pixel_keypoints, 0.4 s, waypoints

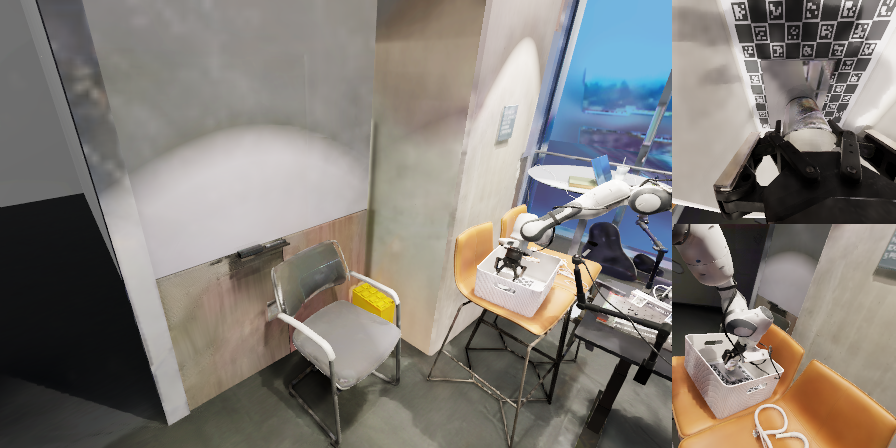R 852 282 1682, -27 95 12, 72 29 -63, 69. Camera 990, 0 -91 -42

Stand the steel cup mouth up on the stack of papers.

R676550501663581494672587509
